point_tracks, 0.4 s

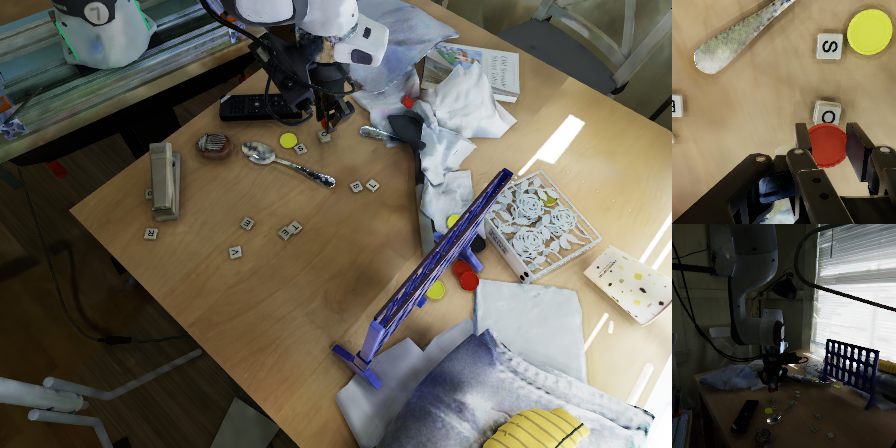R -18 -188 791, -2 46 89, -52 -76 38, 30. Camera 676, 2 -46 -89
0: (326.6, 69.6, 0.685)
1: (333.5, 130.2, 0.782)
2: (319.3, 111.7, 0.801)

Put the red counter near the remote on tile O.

0: (319.0, 64.2, 0.680)
1: (323.0, 120.2, 0.783)
2: (317.6, 112.8, 0.791)
